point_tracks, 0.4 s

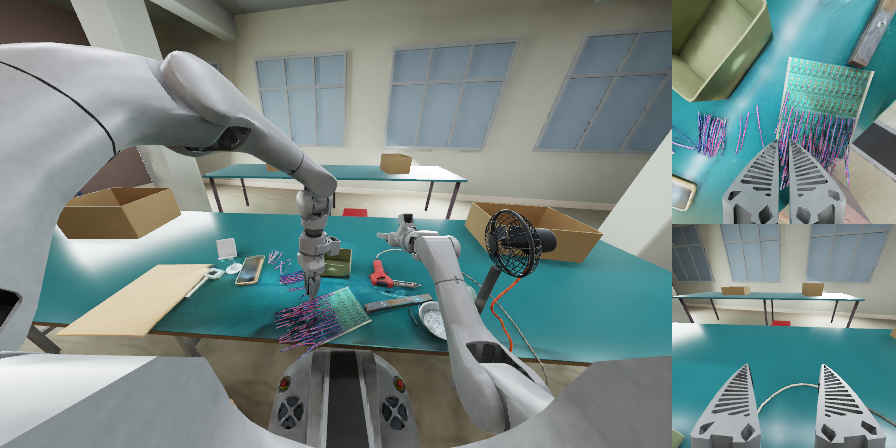R 260 51 877, 1 -3 100, 100 1 -1, 119. L -89 242 657, -10 90 42, 56 39 -73, 15. Base. Camera 572, 0 -89 -46
0: (400.4, 237.4, 0.757)
1: (376.8, 234.8, 0.877)
2: (406.7, 235.0, 0.877)
10: (312.2, 265.5, 0.607)
11: (313.0, 296.8, 0.644)
12: (308.3, 290.2, 0.669)
base: (0.000, 0.000, 0.000)

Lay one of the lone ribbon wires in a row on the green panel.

10: (302.8, 262.2, 0.625)
11: (306.8, 292.0, 0.666)
12: (301.6, 286.1, 0.690)
